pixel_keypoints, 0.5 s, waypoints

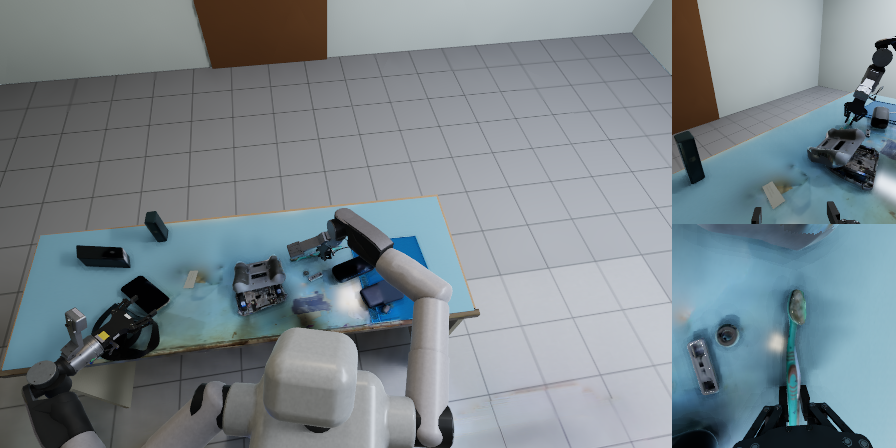R -57 99 1386, -27 35 90, -31 -92 26, 12. L -544 233 1122, 54 -53 66, 83 48 -29, 70. Camera 1244, 2 -53 -85

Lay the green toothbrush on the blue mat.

R497521482488542485486533483
